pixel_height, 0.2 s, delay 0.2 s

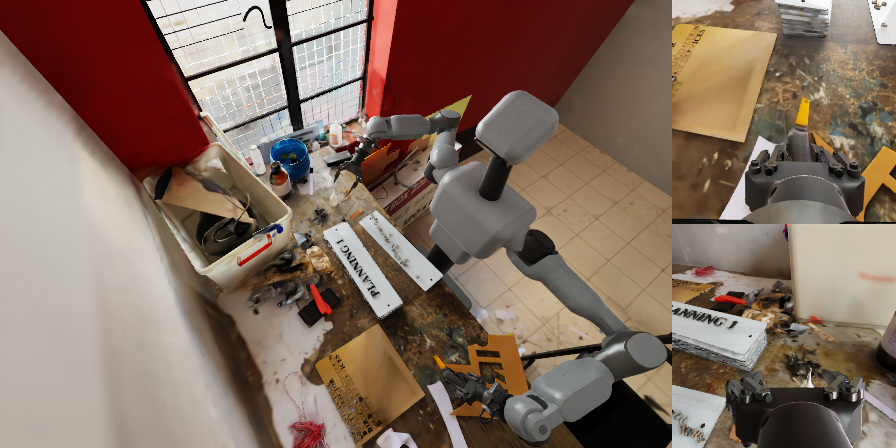R 27 1051 837, -50 60 -63, -79 -1 61, 89. L 405 1137 54, -33 87 37, 75 0 66, 38. Camera 1193, 0 86 52, 100 0 0

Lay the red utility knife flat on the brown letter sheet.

L411384050501465501483
